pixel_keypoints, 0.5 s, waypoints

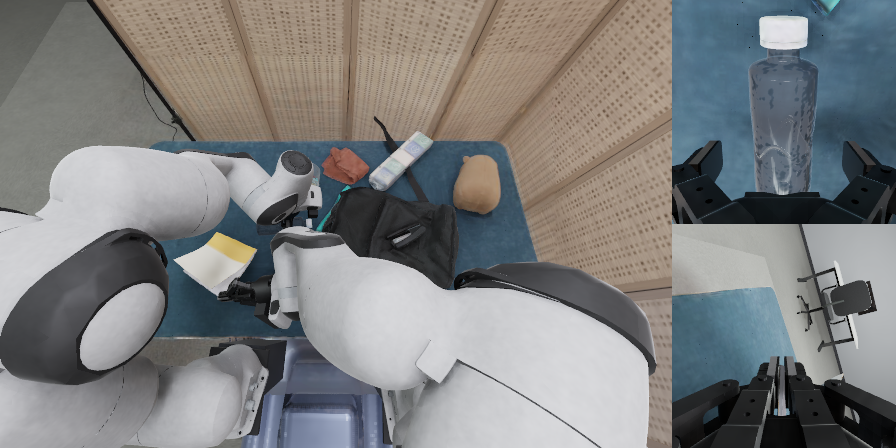R -281 186 675, -94 18 27, -33 -61 -72, 5. L -166 -9 856, -25 38 89, 10 93 -36, 85. Camera 857, -1 -37 -93

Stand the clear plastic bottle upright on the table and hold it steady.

R432600500393609496389606504 L452481548449516552448489533
